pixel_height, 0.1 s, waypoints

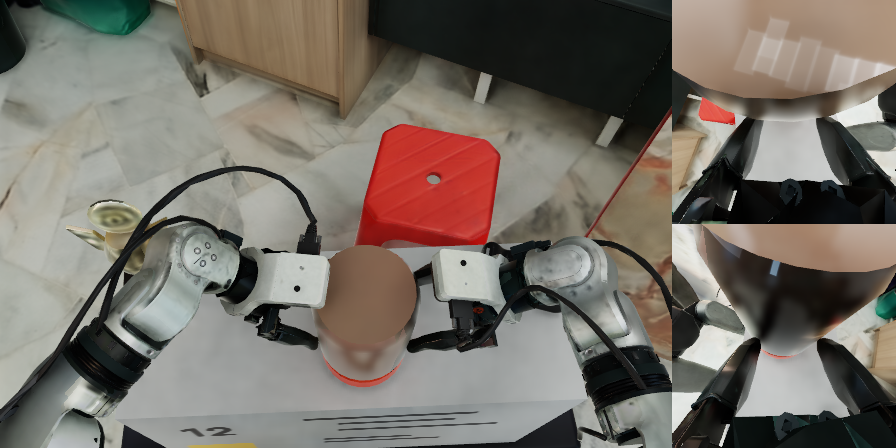R 81 598 236, -76 65 1, -7 -10 99, 57. L -30 599 240, 63 78 1, -17 15 -97, 57. Camera 1071, -1 86 50, 100 1 0

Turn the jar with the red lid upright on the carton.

R399309488503494505499 L332310491502506494499
